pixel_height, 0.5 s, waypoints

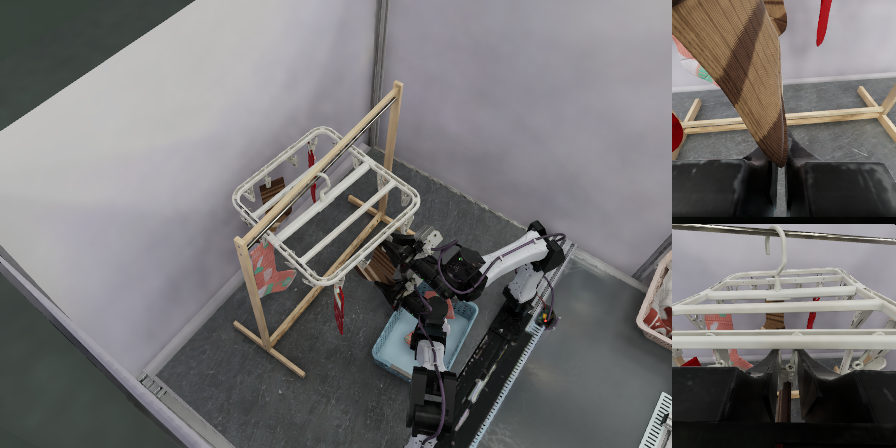R 116 1093 703, -71 -22 67, 69 -7 72, 18. L 118 1337 717, -74 -8 67, 67 1 74, 4. Camera 1563, 0 83 56, 100 0 0

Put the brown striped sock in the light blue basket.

R390233481500495499482 L388290212498500493496
